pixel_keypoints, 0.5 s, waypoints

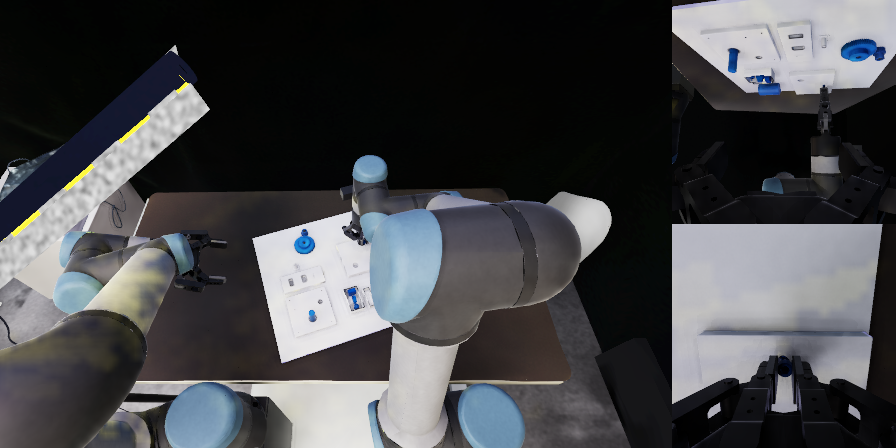R 80 43 1048, 1 58 82, 95 -26 17, 11. L -259 87 838, 90 13 41, -15 -81 57, 85. Camera 934, -1 -57 -82

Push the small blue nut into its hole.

R530480490525520492531516490 L332549500389526502388589498
